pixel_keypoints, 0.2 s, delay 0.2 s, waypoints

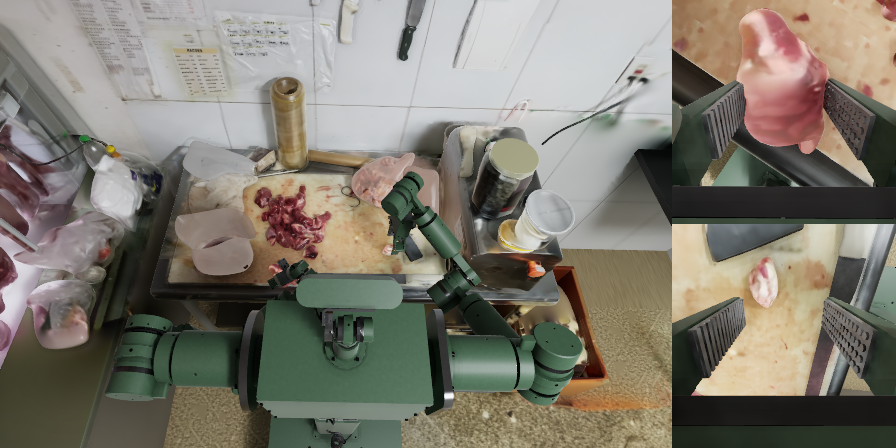R 190 64 1335, -3 51 86, 9 86 -50, 62. L -176 180 1373, -23 18 96, 84 -46 29, 58. Camera 1309, 2 -52 -86

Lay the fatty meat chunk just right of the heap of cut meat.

R562501499555511501559547497 L453568481458565481440580483
